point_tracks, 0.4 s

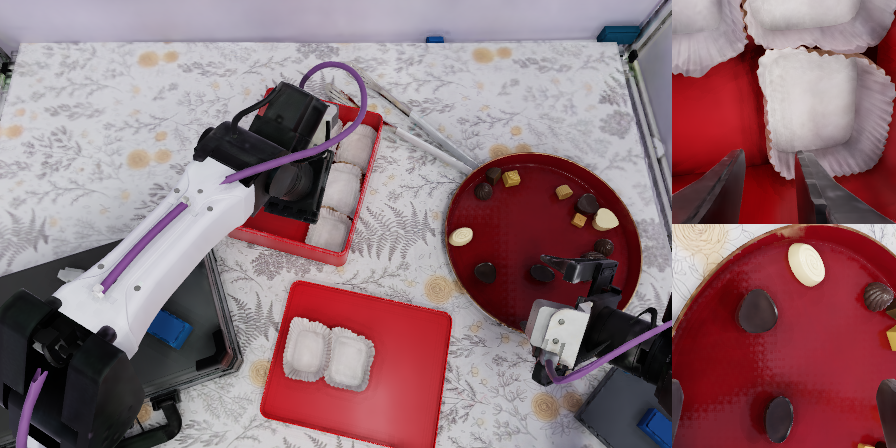R 254 89 631, -64 -29 71, 20 -96 -21, 88. L -44 -20 733, 25 4 97, 94 23 -25, 21. Camera 755, 1 -34 -94
0: (639.4, 337.9, 0.546)
1: (525.3, 333.9, 0.642)
2: (549.7, 254.5, 0.620)
10: (276.3, 203.3, 0.617)
11: (319.3, 213.3, 0.728)
12: (293.1, 207.0, 0.739)

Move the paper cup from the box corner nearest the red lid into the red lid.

0: (639.4, 338.0, 0.546)
1: (525.2, 334.0, 0.642)
2: (549.6, 254.7, 0.620)
10: (276.3, 203.1, 0.632)
11: (321.5, 213.3, 0.741)
12: (295.9, 206.7, 0.753)
